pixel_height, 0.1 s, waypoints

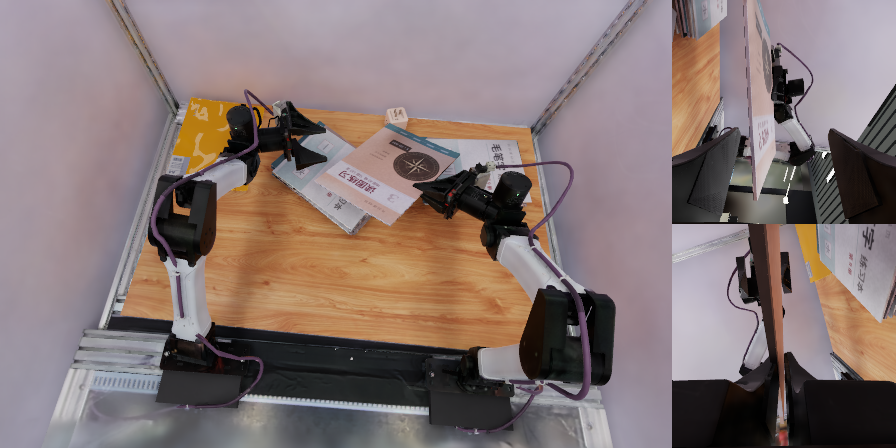R 204 701 408, -74 22 64, 2 95 -30, 6. L -22 699 522, 99 1 17, -2 -98 22, 78. Camera 921, 2 91 41, 100 -2 0

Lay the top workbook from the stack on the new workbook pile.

R415184234504488503494 L323148199493502501501
